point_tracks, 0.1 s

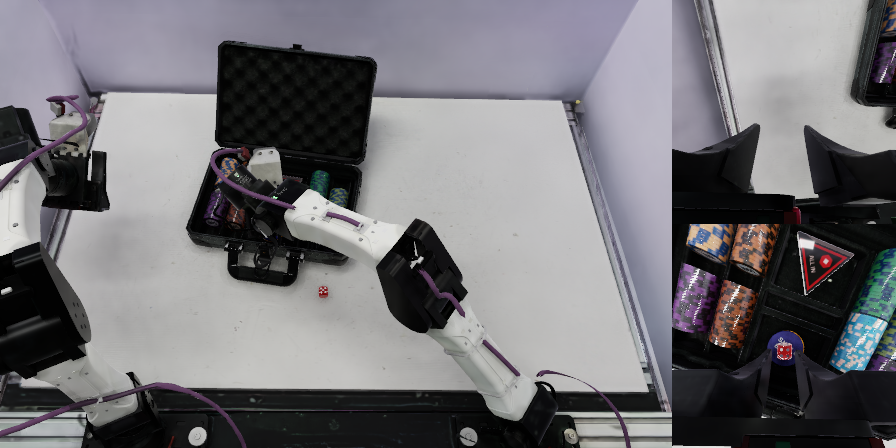R -131 -3 1064, -13 -14 98, 98 -14 12, 30. L -439 -43 960, 6 -4 100, 99 9 -5, 57. Camera 954, 1 -52 -85
0: (270.5, 231.7, 0.946)
1: (256.9, 224.4, 1.061)
2: (282.1, 220.8, 1.067)
10: (49.5, 199.8, 0.840)
11: (110.3, 201.8, 0.958)
12: (68.1, 197.9, 0.962)

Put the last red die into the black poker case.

0: (270.6, 230.3, 0.941)
1: (256.8, 223.1, 1.056)
2: (282.3, 219.5, 1.062)
10: (49.5, 199.8, 0.840)
11: (110.2, 201.8, 0.958)
12: (68.3, 197.9, 0.962)
